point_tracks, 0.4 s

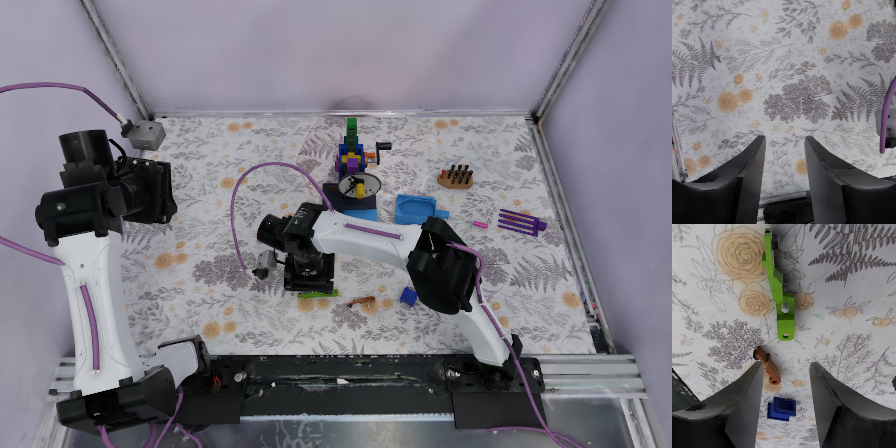R -21 131 964, -1 51 86, 2 -86 51, 36. L -307 -36 776, 12 -23 97, 99 14 -9, 30. Camera 958, 0 -51 -86
0: (326.4, 259.3, 0.860)
1: (326.3, 295.0, 0.950)
2: (327.0, 271.3, 0.978)
10: (123.9, 218.4, 0.660)
11: (177.1, 205.7, 0.774)
12: (150.3, 202.0, 0.778)

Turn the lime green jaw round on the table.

0: (327.0, 260.4, 0.864)
1: (327.5, 296.3, 0.952)
2: (328.2, 272.7, 0.981)
10: (123.9, 218.4, 0.660)
11: (177.0, 205.8, 0.774)
12: (150.3, 202.1, 0.778)
